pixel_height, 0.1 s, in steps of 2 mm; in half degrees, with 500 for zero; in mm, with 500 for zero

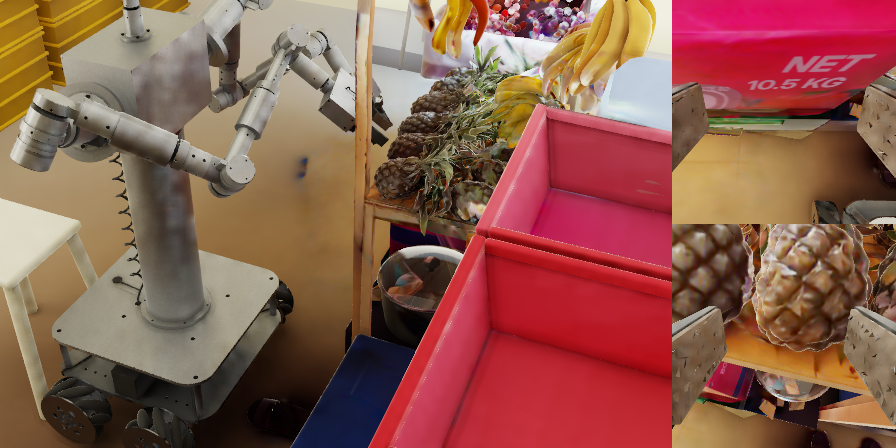R 109 975 1690, 77 63 -13, -18 1 -98, 62. L 121 1138 1975, 54 82 -21, -40 2 -92, 78. Camera 1849, 0 59 81, 100 0 0

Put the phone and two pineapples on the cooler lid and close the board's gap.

R402124453502515501499
